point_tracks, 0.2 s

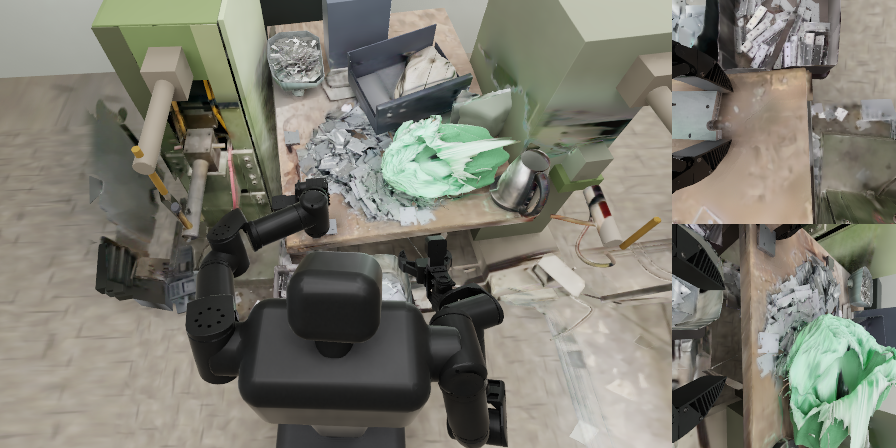R 244 75 1211, -9 -42 90, 99 -12 4, 94. L -67 16 1398, 2 51 86, -8 -86 51, 57. Camera 1219, -2 -51 -86
0: (430.7, 270.4, 1.102)
1: (399.5, 251.6, 1.208)
2: (437.6, 247.0, 1.213)
10: (313.9, 209.8, 1.295)
11: (315.8, 219.0, 1.418)
12: (316.9, 238.6, 1.379)

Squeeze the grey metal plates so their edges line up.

10: (314.4, 209.3, 1.294)
11: (316.2, 217.0, 1.420)
12: (317.5, 239.9, 1.374)
